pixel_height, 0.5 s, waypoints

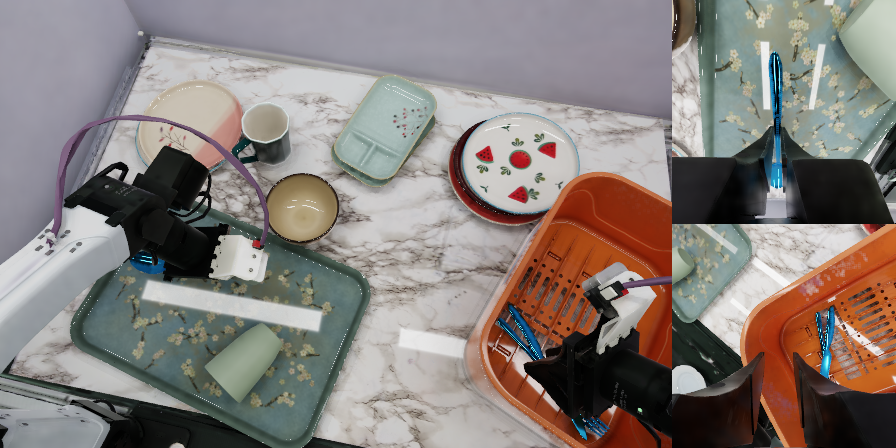R 251 551 37, -46 71 53, 86 21 46, 33. L -207 668 182, 35 94 -6, -14 -1 -99, 8. Camera 751, -1 93 36, 100 1 0

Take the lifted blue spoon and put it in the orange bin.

R423321239537519544501 L278257190472460436492
